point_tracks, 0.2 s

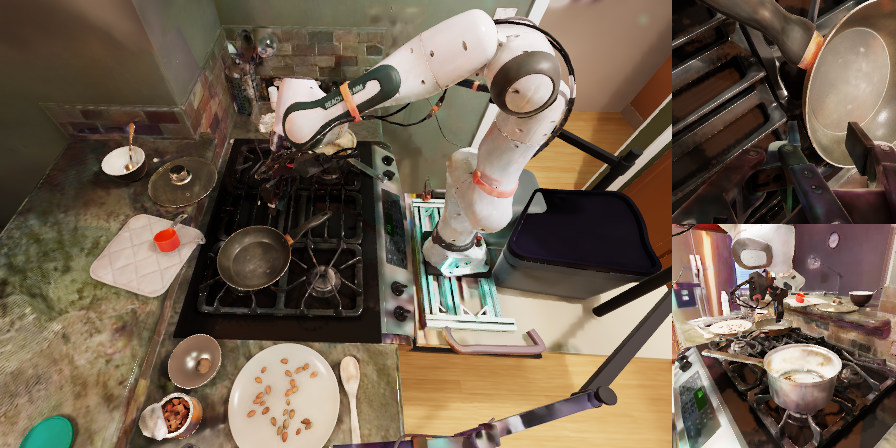R -166 -44 902, -23 85 48, -41 36 -84, 39. Camera 878, 0 -57 -82
0: (283.5, 168.4, 0.845)
1: (282.6, 204.9, 0.927)
2: (270.7, 211.7, 0.877)

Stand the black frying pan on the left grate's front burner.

0: (283.9, 171.6, 0.855)
1: (283.3, 207.5, 0.937)
2: (271.1, 214.3, 0.887)
